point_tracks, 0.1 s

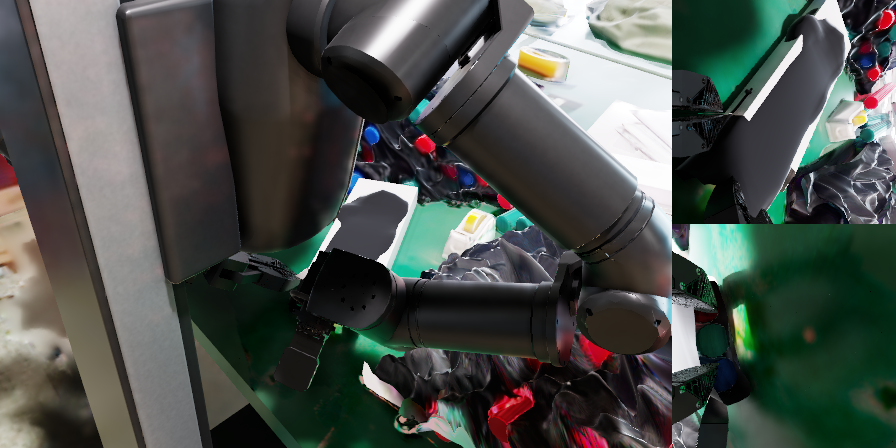R -7 129 1032, 1 19 98, -92 -39 8, 50. L -71 94 1086, 76 26 59, 40 52 -76, 1. Camera 716, 0 -82 -57
0: (330.3, 298.7, 0.914)
1: (351.6, 313.3, 1.029)
2: (311.5, 295.8, 1.035)
10: (233.0, 263.4, 1.015)
11: (296.3, 283.3, 1.078)
12: (291.8, 276.0, 1.094)

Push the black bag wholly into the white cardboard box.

0: (333.8, 291.0, 0.922)
1: (355.4, 303.9, 1.038)
2: (315.8, 286.8, 1.043)
10: (233.0, 264.1, 1.013)
11: (296.4, 284.1, 1.076)
12: (292.2, 277.2, 1.091)
